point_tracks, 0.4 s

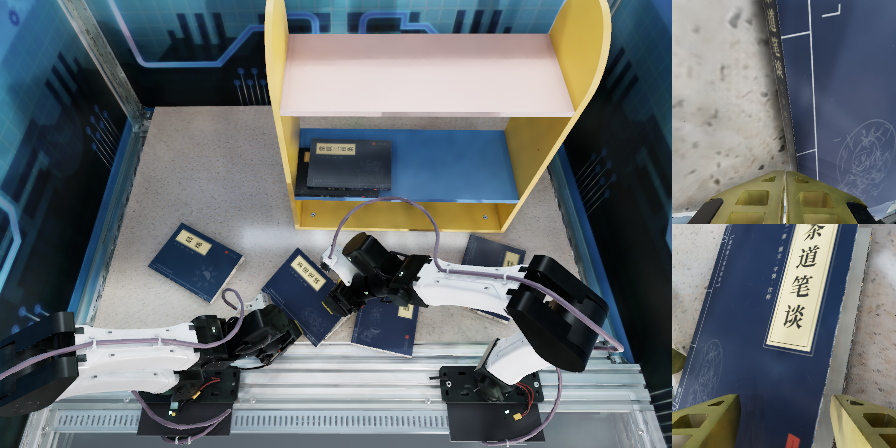R -1 148 943, -58 26 77, 52 -61 60, 45. L -86 237 944, 53 11 84, 64 -70 -31, 0. Camera 945, -1 -50 -86
0: (371.8, 284.2, 0.851)
1: (327.7, 303.7, 0.924)
2: (343.3, 282.6, 0.963)
10: (258.0, 340.9, 0.843)
11: (298.9, 331.6, 0.940)
12: (293.2, 337.4, 0.947)

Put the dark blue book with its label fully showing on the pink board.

0: (380.4, 275.4, 0.888)
1: (333.7, 298.5, 0.945)
2: (346.0, 279.2, 0.990)
10: (257.6, 341.3, 0.843)
11: (297.9, 332.2, 0.942)
12: (291.9, 338.2, 0.948)
